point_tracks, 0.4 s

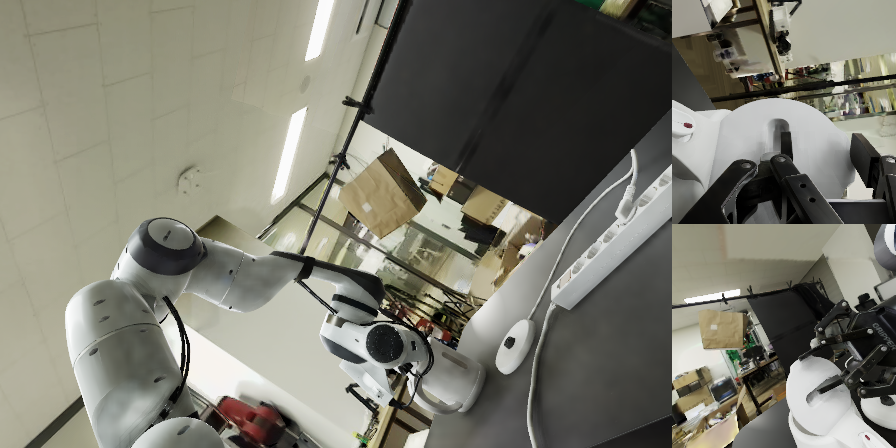R 138 337 1073, 14 34 93, -73 -60 33, 48. Camera 337, -85 -49 17
0: (387.5, 349.1, 0.962)
1: (398.6, 360.9, 1.062)
2: (378.5, 342.7, 1.085)

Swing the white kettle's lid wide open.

0: (384.7, 356.8, 0.943)
1: (398.6, 369.8, 1.041)
2: (374.1, 347.3, 1.068)
